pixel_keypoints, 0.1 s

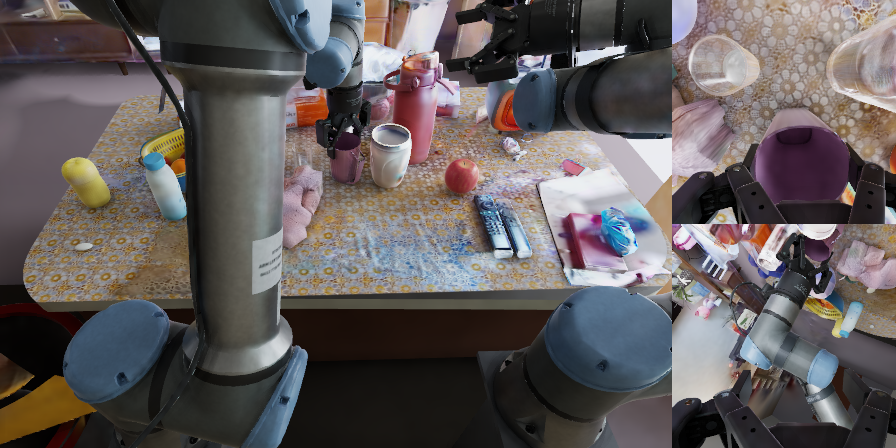R 183 -285 642, -84 -8 54, -24 94 -23, 82. L 19 -174 949, 1 68 73, 75 -49 44, 73. Camera 657, -1 -68 -73

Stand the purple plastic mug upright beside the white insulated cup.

R699209500621191499610269501 L508312490524369494490397487
